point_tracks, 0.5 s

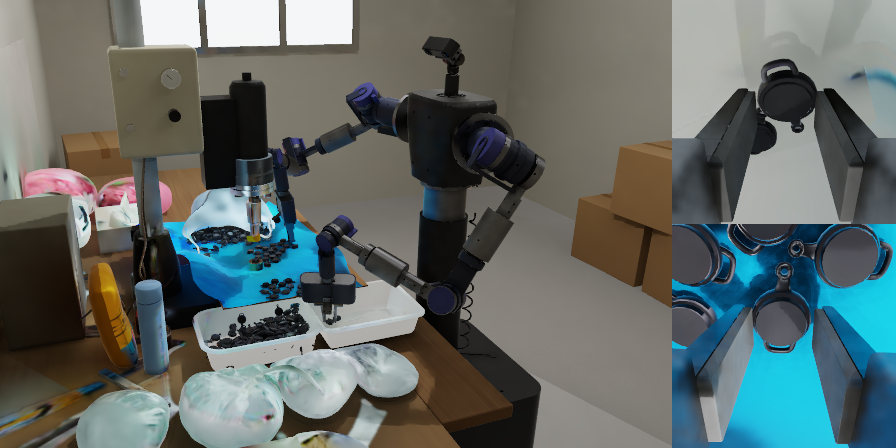R -165 49 2236, 13 92 38, -26 -34 91, 25. L -18 284 1851, 3 76 64, -100 -3 9, 25. Camera 930, 0 -94 -34
0: (286.0, 206.9, 2.191)
1: (292.3, 239.4, 2.216)
2: (289.9, 235.0, 2.257)
10: (328.4, 290.1, 1.774)
11: (322.5, 317.2, 1.853)
12: (337.4, 317.9, 1.849)

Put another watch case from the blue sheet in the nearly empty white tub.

0: (285.8, 205.9, 2.189)
1: (291.8, 237.9, 2.219)
2: (290.0, 234.6, 2.250)
10: (328.2, 283.9, 1.756)
11: (323.9, 311.5, 1.835)
12: (335.3, 312.1, 1.833)
